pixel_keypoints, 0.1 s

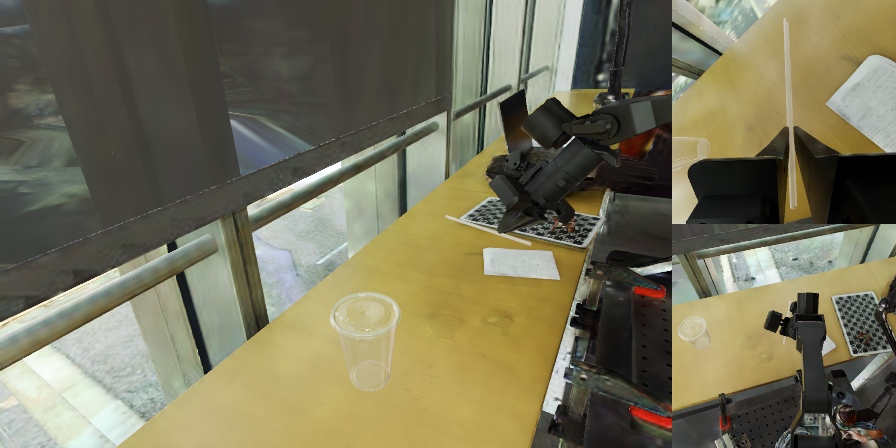R 307 8 739, -49 67 57, 82 13 55, 3. Camera 473, -9 -91 -41

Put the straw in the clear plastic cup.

R722396430659466445666473434
